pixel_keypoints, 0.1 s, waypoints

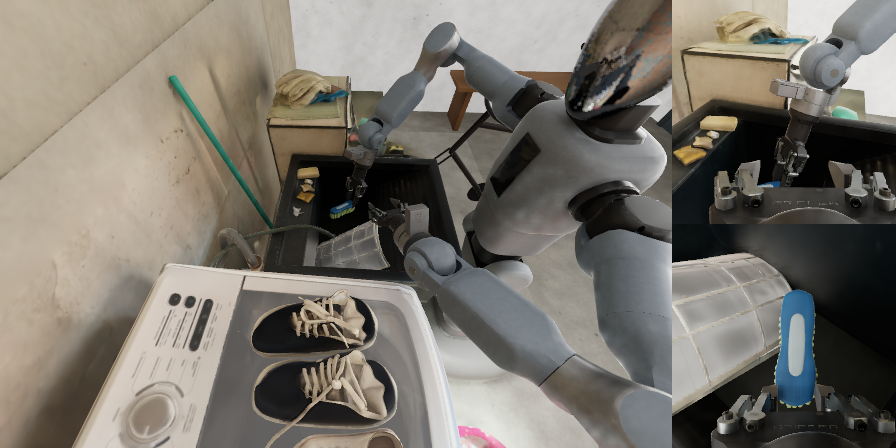R 61 -82 1142, -23 82 52, -60 -54 59, 33. L 132 -66 806, -21 -48 85, 97 -19 13, 66. Camera 1015, 0 -62 -79

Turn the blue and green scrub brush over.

R525391375530442364519442341 L560495500556463499531470501
